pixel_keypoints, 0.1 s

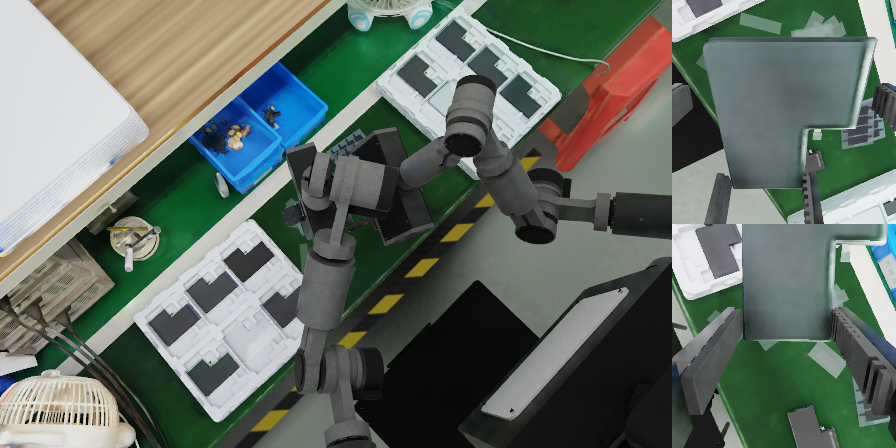R 21 -17 968, -46 29 84, -34 -93 13, 43. L -35 -9 960, -5 16 99, -32 -94 14, 86. Camera 1187, 0 -25 -97

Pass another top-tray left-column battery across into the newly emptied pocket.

R549450500518505500507464499 L478473501468452501487535502
